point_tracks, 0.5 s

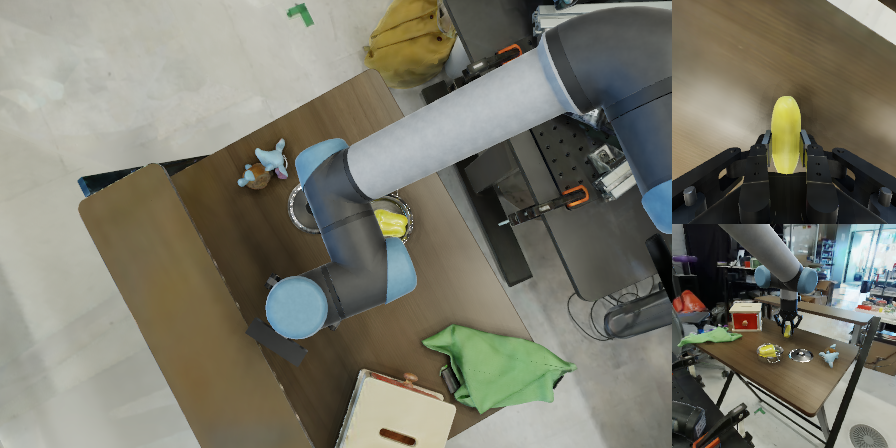R -51 128 1062, 0 8 100, -84 -54 4, 27. Camera 1105, 0 -8 -100
0: (302.1, 303.0, 0.943)
1: (317.3, 307.7, 1.061)
2: (293.9, 292.7, 1.063)

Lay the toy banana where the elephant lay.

0: (301.7, 302.4, 0.949)
1: (323.0, 310.8, 1.067)
2: (288.8, 288.7, 1.070)
